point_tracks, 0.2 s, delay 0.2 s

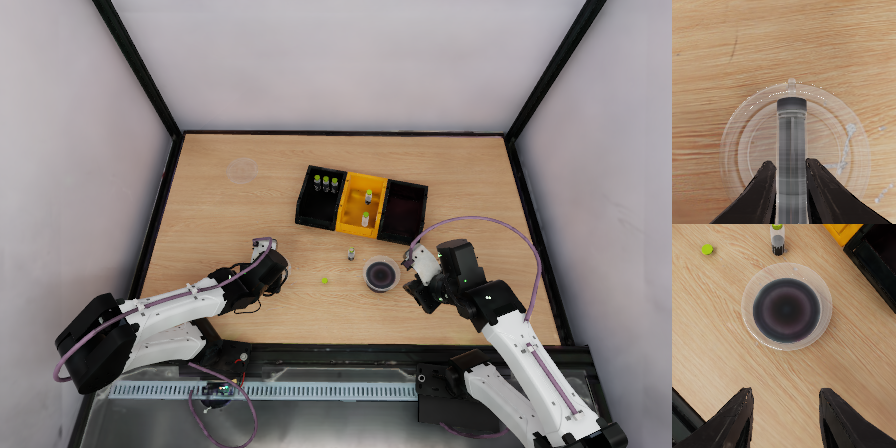R 179 136 852, -39 4 92, 73 -60 33, 35. L -179 120 984, 7 -14 99, 99 12 -5, 15. Camera 968, 0 -49 -87
0: (447.8, 289.2, 0.741)
1: (405.3, 290.8, 0.843)
2: (421.1, 275.2, 0.861)
10: (256.2, 282.5, 0.865)
11: (275.3, 269.9, 0.983)
12: (262.4, 268.3, 0.984)

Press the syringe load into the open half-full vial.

0: (447.8, 289.2, 0.741)
1: (405.2, 290.9, 0.843)
2: (421.2, 275.1, 0.861)
10: (258.3, 283.6, 0.878)
11: (274.6, 270.6, 0.996)
12: (267.3, 269.7, 0.997)
